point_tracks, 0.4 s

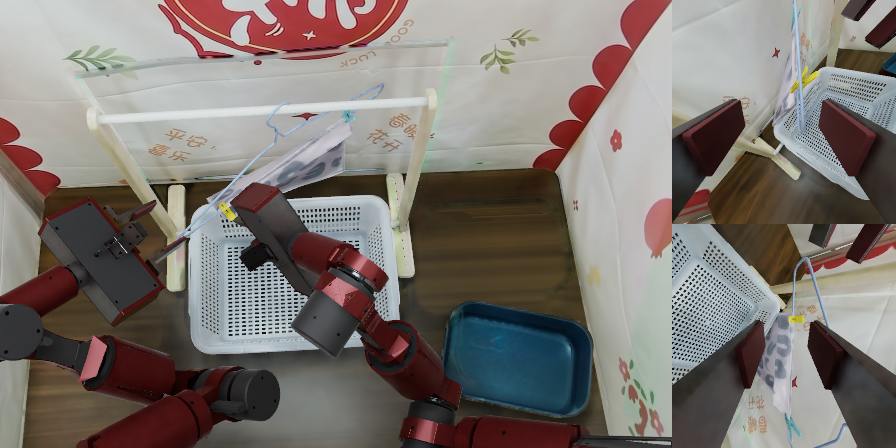R -119 8 992, -51 -15 84, -50 -75 -44, 37. L -251 4 1004, 55 -41 73, 64 77 -4, 61. Camera 1251, 0 -36 -93
0: (291.2, 243.9, 0.891)
1: (263.4, 244.1, 1.004)
2: (241.2, 214.3, 0.979)
10: (95.1, 264.8, 0.917)
11: (179.4, 248.4, 1.002)
12: (144.1, 205.2, 1.006)

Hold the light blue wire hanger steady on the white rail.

0: (286.8, 233.6, 0.905)
1: (259.1, 237.7, 1.018)
2: (236.7, 208.4, 0.994)
10: (112.0, 267.1, 0.945)
11: (187.3, 244.8, 1.031)
12: (163.3, 215.5, 1.034)
